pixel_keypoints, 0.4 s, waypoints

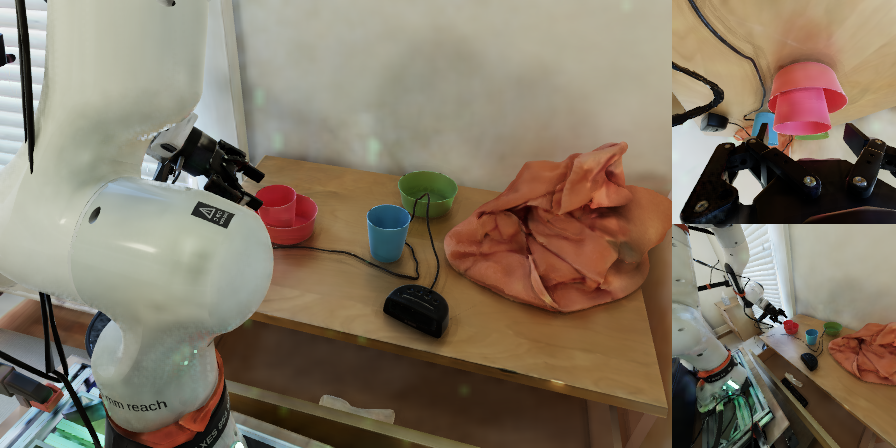R -136 -57 975, 77 48 43, -7 -60 80, 88. Camera 630, 0 -80 -60

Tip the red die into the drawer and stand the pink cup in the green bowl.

R387414514441491514442443513
